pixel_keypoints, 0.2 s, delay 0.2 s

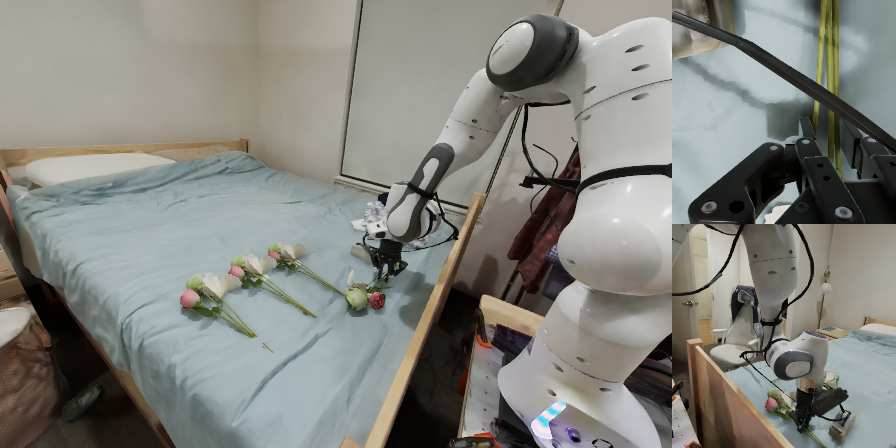R 169 188 878, -11 90 43, 81 33 -49, 25. Camera 537, 10 -90 -42

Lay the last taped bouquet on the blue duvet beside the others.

R548501480540545475544549484
